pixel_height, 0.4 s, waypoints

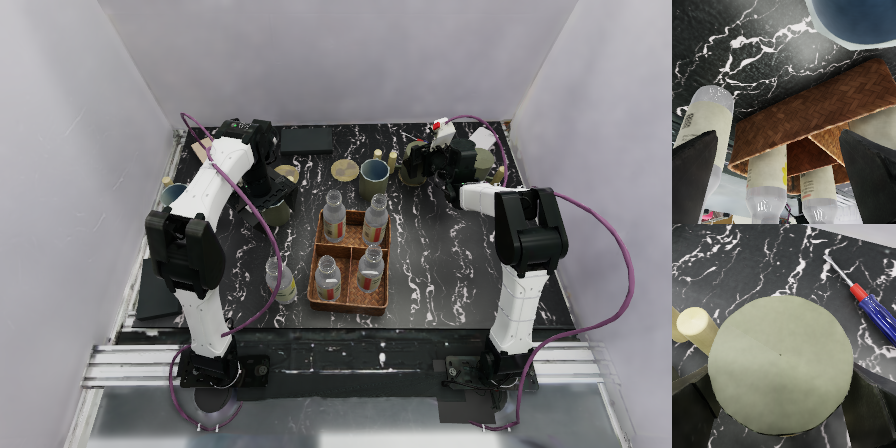R 239 765 675, -39 28 88, 92 1 40, 79. L -152 709 432, 0 100 -2, 65 2 76, 90. Camera 853, -1 86 50, 100 1 0

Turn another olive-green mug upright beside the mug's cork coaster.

R428152137475506501459 L276217144500500500501
